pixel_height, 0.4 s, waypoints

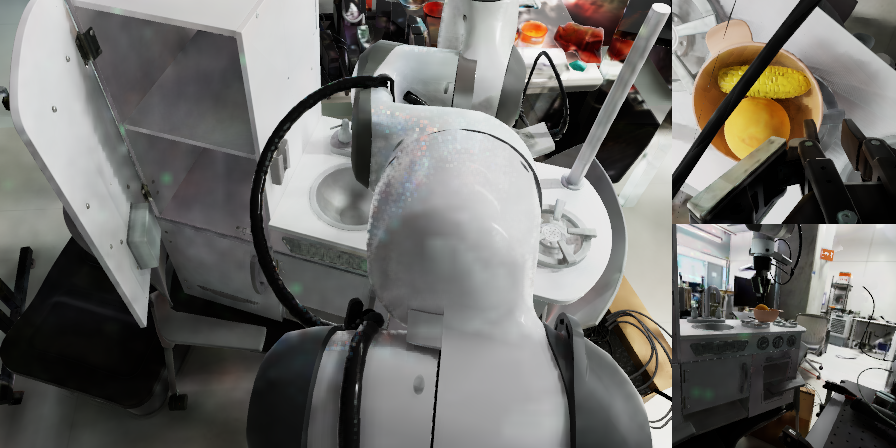R 185 657 566, 8 100 3, -94 9 -33, 25. Camera 1047, 0 80 60, 100 0 0

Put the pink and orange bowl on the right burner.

R450209339500500500501
